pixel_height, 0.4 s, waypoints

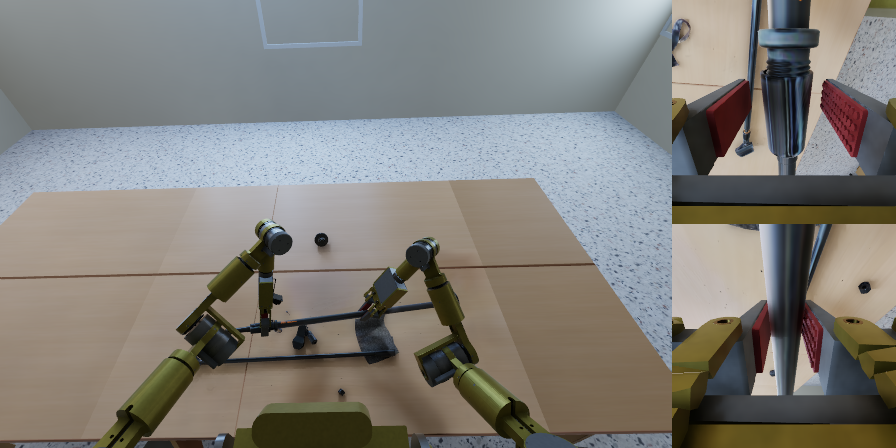R 63 1019 573, -52 84 -13, 21 -2 -98, 22. L -261 971 508, -14 93 -35, 23 -31 -92, 52. Camera 1213, -2 71 70, 100 3 0

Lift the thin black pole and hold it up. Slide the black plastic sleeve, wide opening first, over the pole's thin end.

R364314194500500501478 L264326243498497494501
